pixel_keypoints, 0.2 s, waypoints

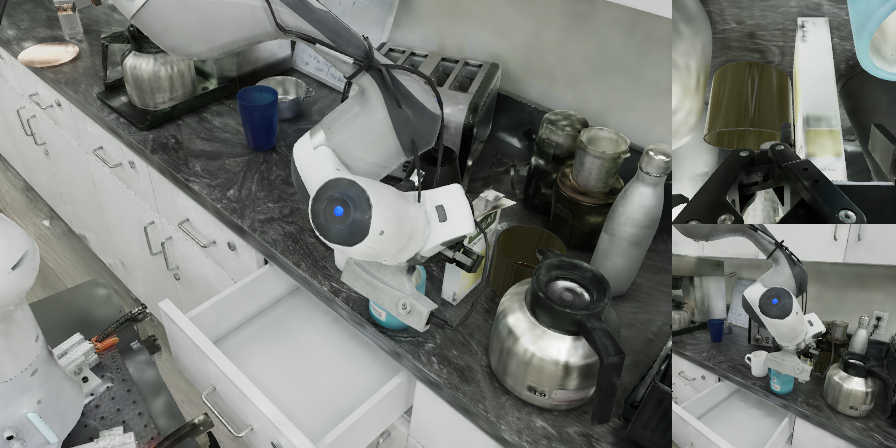R 173 35 905, 50 14 86, -74 -45 51, 60. Camera 925, 0 -76 -65

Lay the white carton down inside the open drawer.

R599531536646565533606531530
